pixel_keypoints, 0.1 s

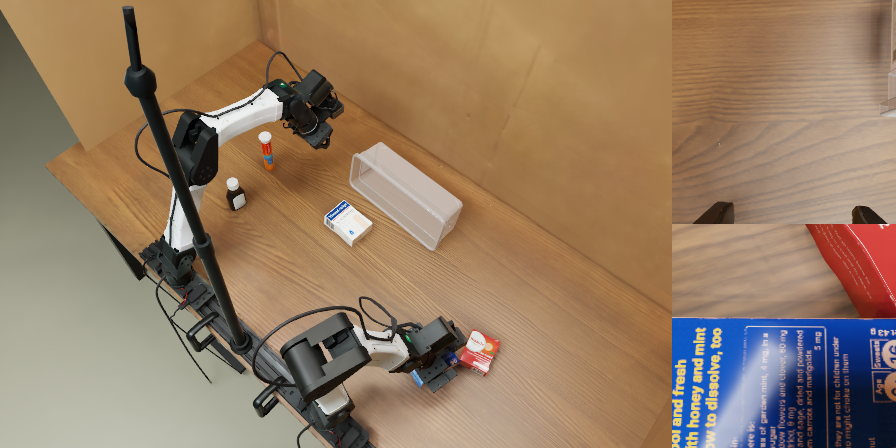R 227 313 1312, 42 25 87, 52 72 -46, 97. L -41 -222 1478, 30 25 92, 70 60 -38, 39. Camera 1302, 0 -53 -85

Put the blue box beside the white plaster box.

R580697501578669502610735501 L469346500493385499476364501
